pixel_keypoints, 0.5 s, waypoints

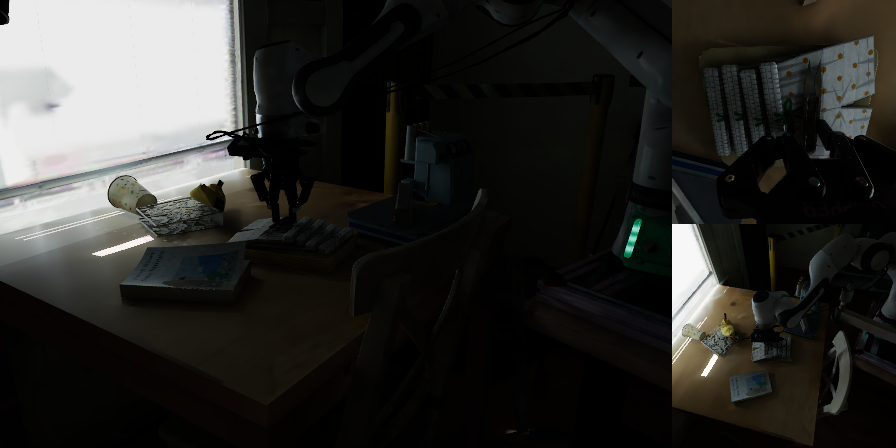R -107 -14 1207, 2 95 32, -92 -11 38, 36. Camera 449, 0 -95 -33

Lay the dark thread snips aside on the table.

R445416504457501505435497503
